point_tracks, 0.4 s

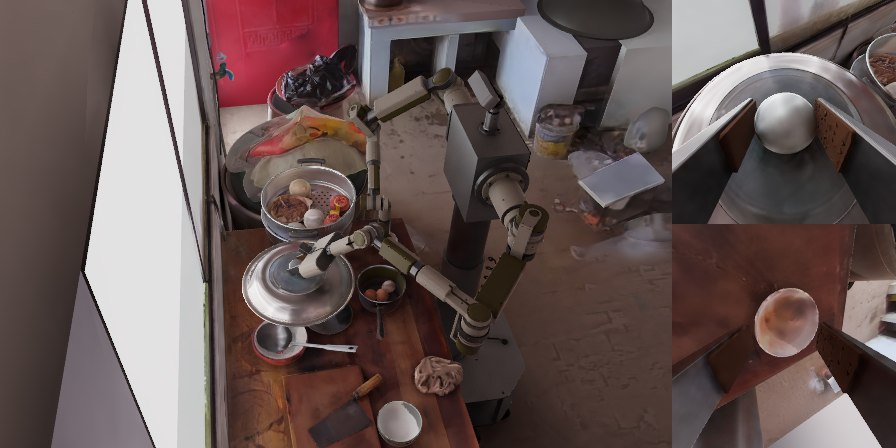R 186 46 2577, 4 40 91, 10 -91 40, 60. L -119 126 1995, -63 29 72, 45 -63 64, 50. Camera 1932, 0 -72 -70
0: (384.0, 223.3, 2.468)
1: (382.4, 244.9, 2.561)
2: (383.8, 226.4, 2.593)
10: (321.2, 255.3, 1.909)
11: (302.5, 257.7, 2.017)
12: (291.4, 272.8, 1.973)

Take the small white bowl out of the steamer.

0: (378.8, 179.5, 2.498)
1: (377.4, 196.6, 2.609)
2: (379.4, 177.2, 2.623)
10: (321.2, 255.3, 1.909)
11: (299.1, 262.3, 2.004)
12: (294.8, 268.2, 1.986)
